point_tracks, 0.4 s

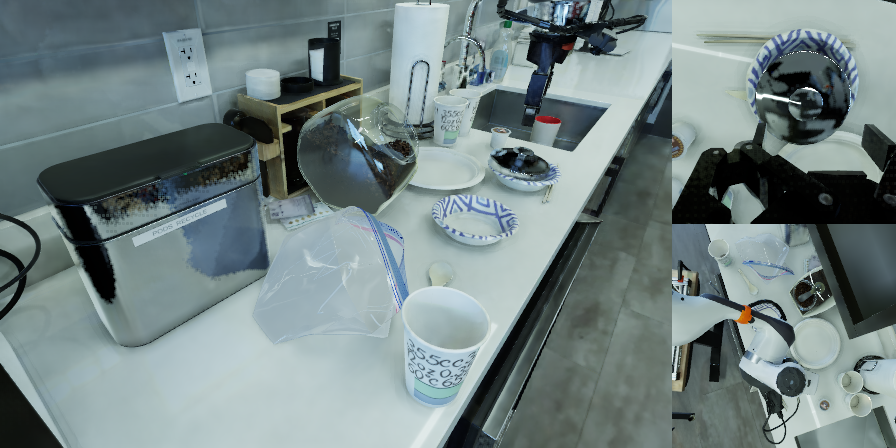R 403 -217 813, 1 83 55, -50 48 -72, 86. Camera 410, 0 -83 -55
0: (547.0, 57.9, 0.746)
1: (533.8, 112.5, 0.851)
2: (526.2, 127.3, 0.775)

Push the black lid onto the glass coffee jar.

0: (540.0, 78.8, 0.768)
1: (530.2, 131.4, 0.863)
2: (523.9, 144.5, 0.800)
